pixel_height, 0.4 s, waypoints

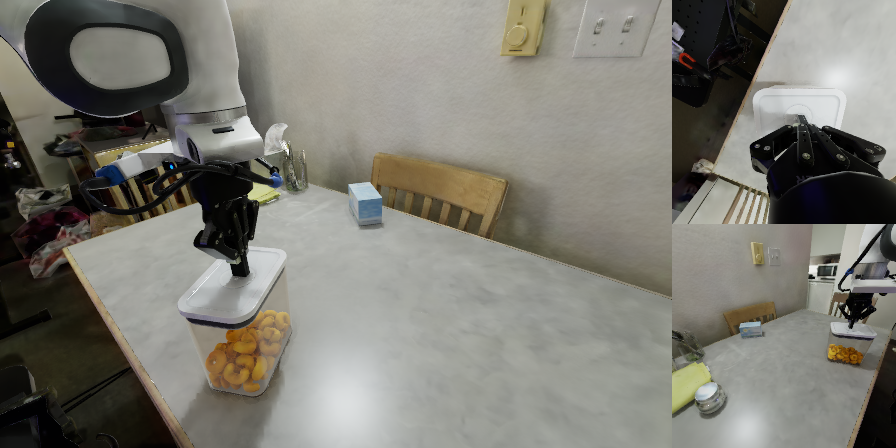R -149 267 388, 0 100 0, 23 0 97, 0. Camera 440, -2 46 89, 100 4 0

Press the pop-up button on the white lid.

R239279157500500500500
